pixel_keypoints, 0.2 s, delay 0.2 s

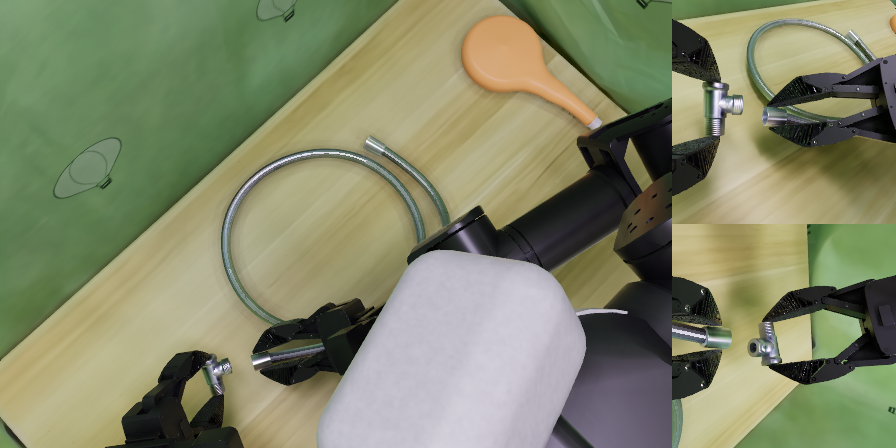R -100 188 1006, -83 32 45, -36 -93 0, 23. L -169 207 985, 28 -31 91, 29 93 23, 54. Camera 1118, 0 -21 -98

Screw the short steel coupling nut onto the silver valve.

R501666490431707491426687490 L345799502391741497383709507
